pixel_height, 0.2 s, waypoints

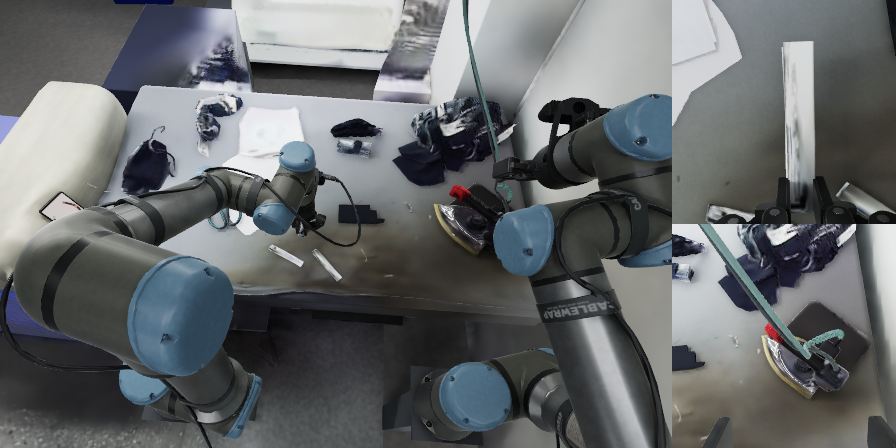R 374 584 435, 5 90 44, 99 -1 -10, 88. L -71 921 502, -1 100 0, 97 1 -24, 17. Camera 982, 2 87 49, 100 -2 0

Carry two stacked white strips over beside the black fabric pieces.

L320224061500481500483
